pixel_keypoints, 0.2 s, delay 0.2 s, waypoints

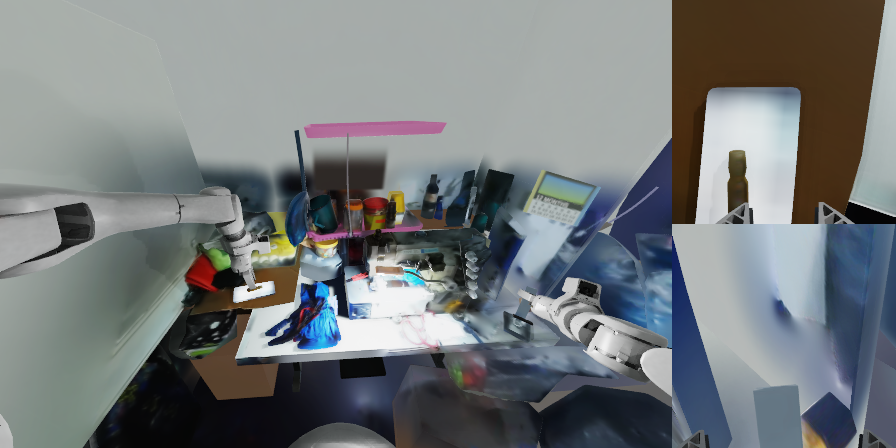R 661 244 636, 46 10 88, 82 32 -47, 75. L -321 223 742, -3 80 60, 35 57 -74, 31. Base. Camera 659, 0 -87 -49

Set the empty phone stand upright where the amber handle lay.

R727634432683604449728630438 L409554500417596494417577506 B500500501
